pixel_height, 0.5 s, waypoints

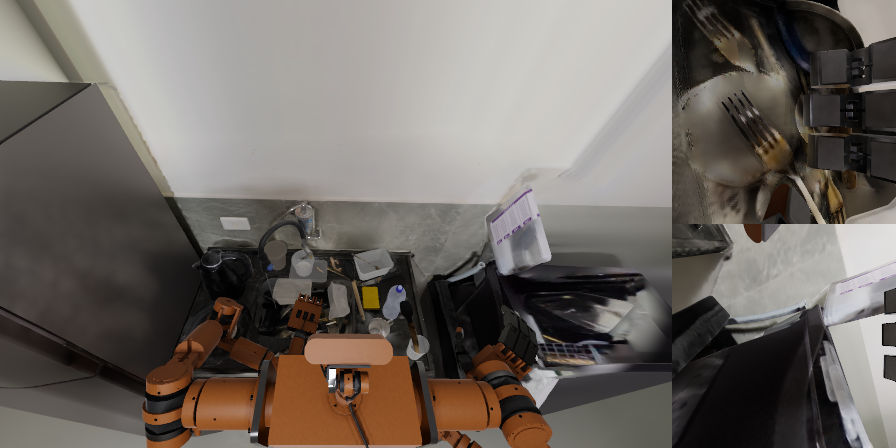R 518 943 365, 1 61 79, -100 3 0, 114, tips -129 -30 147, -227 -163 110, -205 -195 107, -176 -221 96. L -66 1226 496, -6 98 -20, -59 12 80, 31, tips -135 64 125, -127 99 121, -103 125 123, -79 149 109. Camera 1258, 2 74 68, 100 -3 0

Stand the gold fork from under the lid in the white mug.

R476332315500500499500t500500500i501501501m501501501r501500501 L314326020500500500498t500500500i500500499m501499500r501499501
